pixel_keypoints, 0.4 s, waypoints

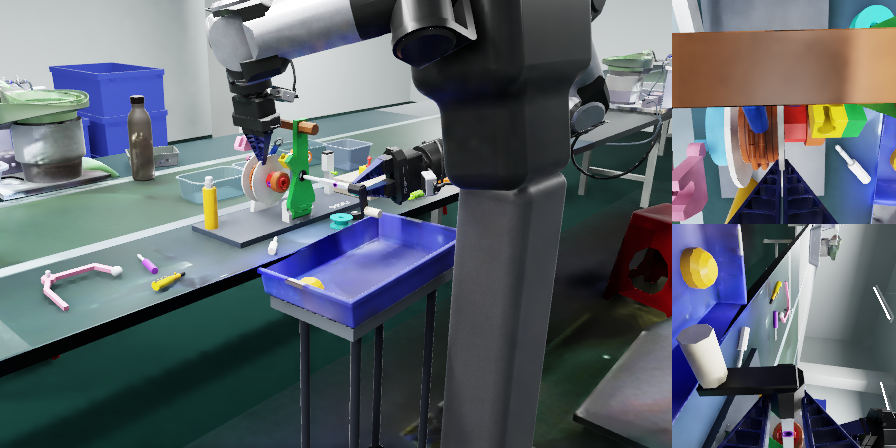R 46 -74 1295, -82 36 -44, -14 -87 -47, 24. L -158 -138 1359, 14 87 48, 75 22 -62, 4. Camera 473, 1 -94 -33

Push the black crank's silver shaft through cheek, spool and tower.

R567418500522452496522440504 L422325508434405509429403506
